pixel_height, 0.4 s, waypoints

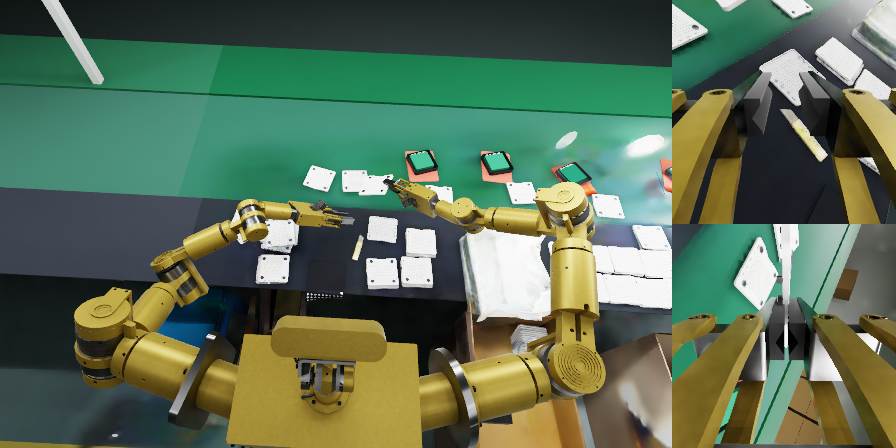R 206 1136 843, -55 46 70, -39 -88 27, 2. L 58 1160 716, 76 58 28, 53 -32 -78, 24. Camera 1277, 2 86 51, 100 -2 0

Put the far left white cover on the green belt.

R389167130507552515498 L347218117500501500501
